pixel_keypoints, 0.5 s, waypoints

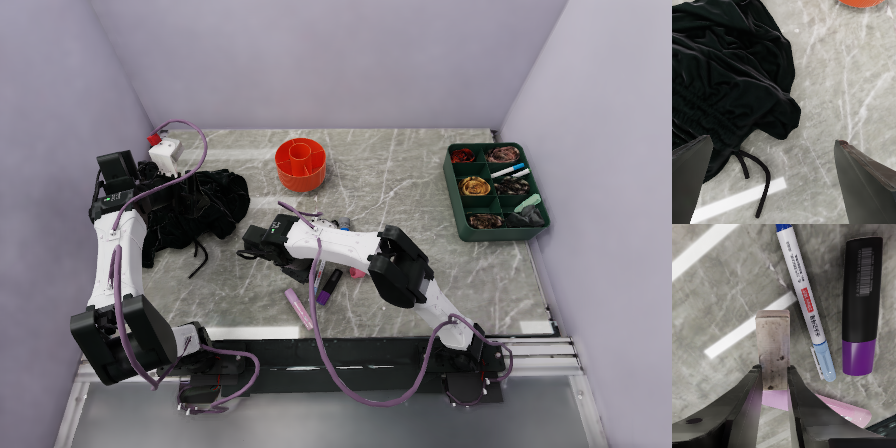R -82 124 967, 23 18 96, 84 46 -29, 19. L -344 -66 886, 31 -33 89, 94 21 -25, 86. Camera 956, 2 -50 -86

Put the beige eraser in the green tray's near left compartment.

R452563479464565480470570486 L316481500374465500336451500
